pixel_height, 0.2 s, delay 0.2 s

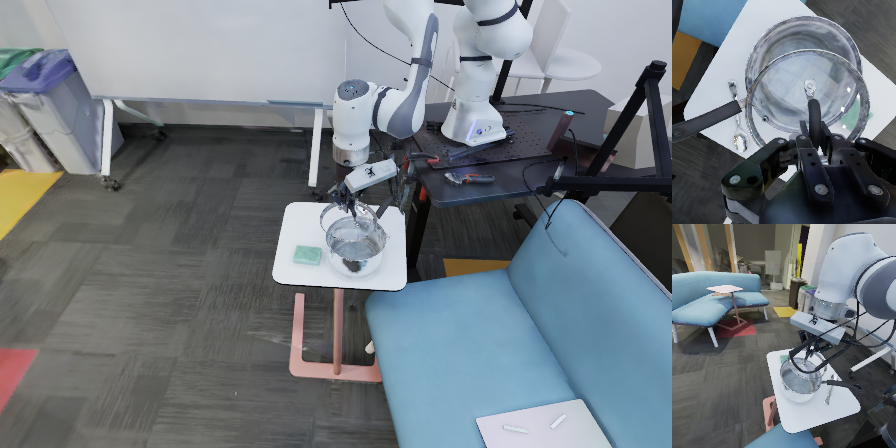R 34 685 745, 0 100 0, -85 0 -53, 13. Camera 873, 0 71 70, 100 0 0

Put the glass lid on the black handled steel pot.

R352211184500500500487
